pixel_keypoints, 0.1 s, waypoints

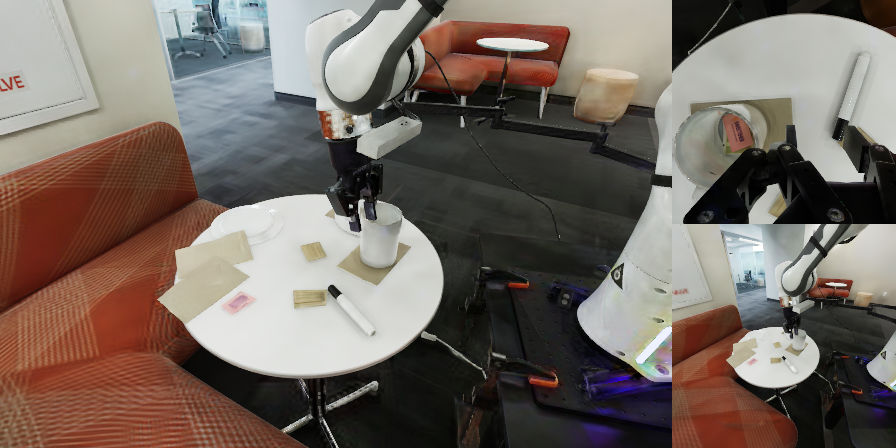R 52 -7 713, 19 88 43, -64 45 -63, 42. Camera 566, 1 -82 -57

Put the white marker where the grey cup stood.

R514454474531534474508552487
